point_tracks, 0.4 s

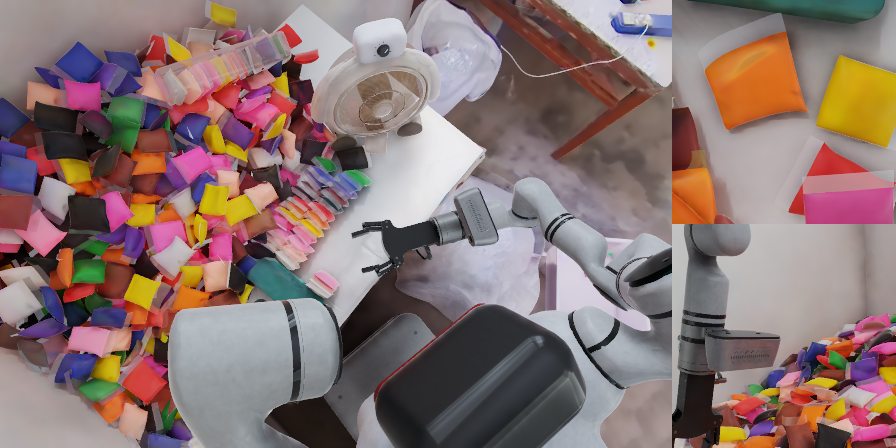R 53 50 734, -96 26 -3, -26 -93 25, 63. L -143 307 742, -12 46 88, 86 50 -14, 49. Camera 849, 0 -26 -97
0: (426.4, 234.0, 0.738)
1: (370.8, 272.8, 0.723)
2: (358.2, 230.1, 0.744)
10: (255.8, 381.2, 0.636)
11: (274.8, 398.3, 0.737)
12: (244.2, 377.8, 0.746)

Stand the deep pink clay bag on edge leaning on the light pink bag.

0: (426.3, 234.0, 0.738)
1: (370.8, 273.0, 0.723)
2: (358.0, 230.0, 0.744)
10: (261.9, 351.9, 0.607)
11: (281.9, 368.3, 0.711)
12: (261.3, 351.5, 0.722)
